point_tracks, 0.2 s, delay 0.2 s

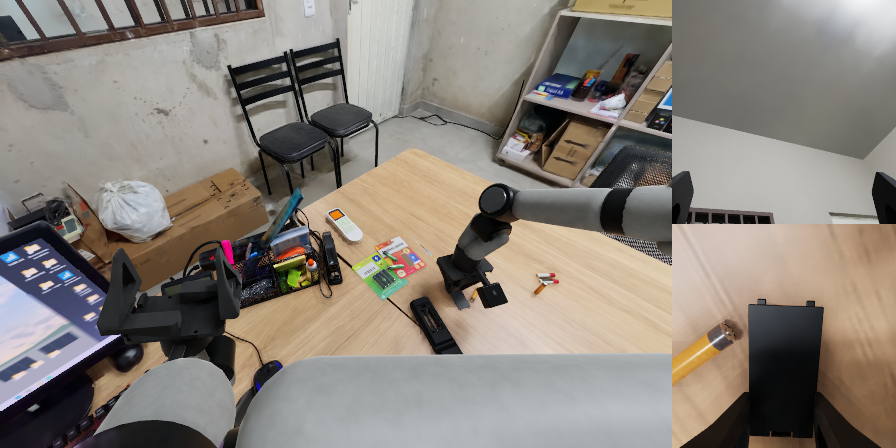R 290 154 660, 5 75 66, -96 21 -17, 31. L -175 38 289, 16 -85 -50, 96 1 28, 89. Base. Camera 602, -2 -70 -72
0: (468.5, 254.0, 0.581)
1: (464.5, 284.8, 0.665)
2: (445.9, 290.0, 0.656)
10: (185.7, 332.9, 0.350)
11: (226.9, 258.5, 0.305)
12: (110.9, 261.3, 0.274)
base: (0.000, 0.000, 0.000)

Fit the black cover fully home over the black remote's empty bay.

0: (465.0, 251.8, 0.557)
1: (458.6, 283.8, 0.641)
2: (442.2, 288.7, 0.633)
10: (185.3, 332.8, 0.349)
11: (226.6, 258.3, 0.305)
12: (110.5, 261.2, 0.274)
